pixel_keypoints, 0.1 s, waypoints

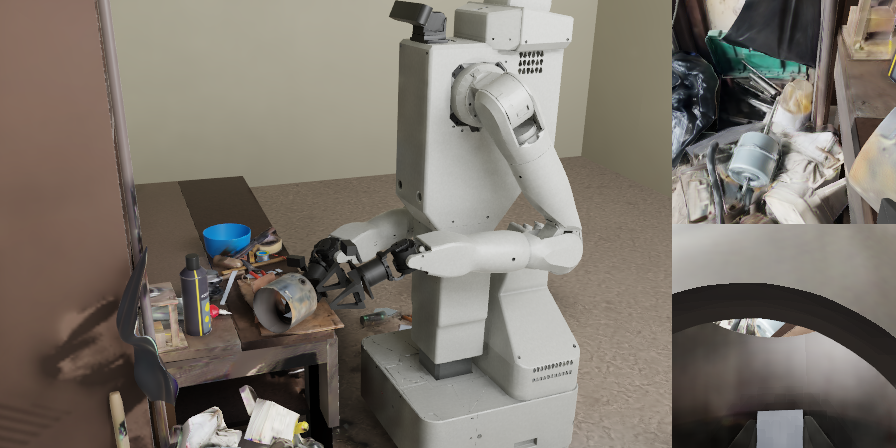R -113 219 1872, -45 66 -60, -83 -7 55, 20. L -19 167 1714, -88 44 -17, -34 -33 88, 90. Camera 882, 0 -94 -34

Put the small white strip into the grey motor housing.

R477580498460632500450629498
